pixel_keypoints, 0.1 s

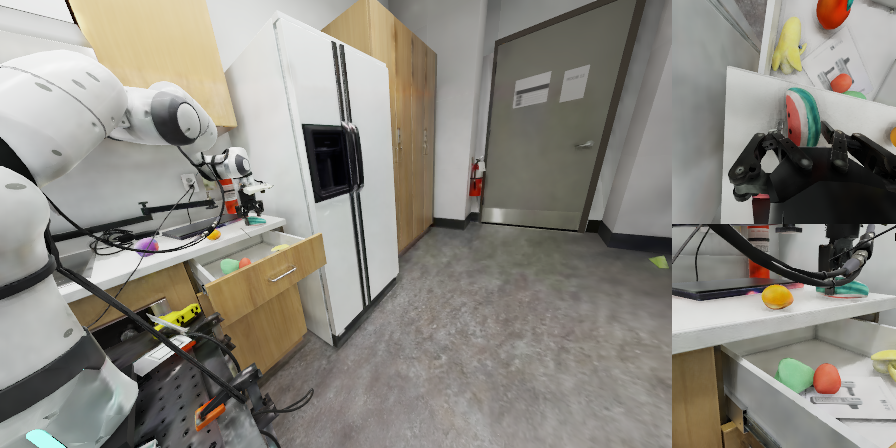R -408 -8 983, 12 95 28, -49 30 -82, 70. Camera 449, -13 -95 -30

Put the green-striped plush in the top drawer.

R413463498423496483415501518
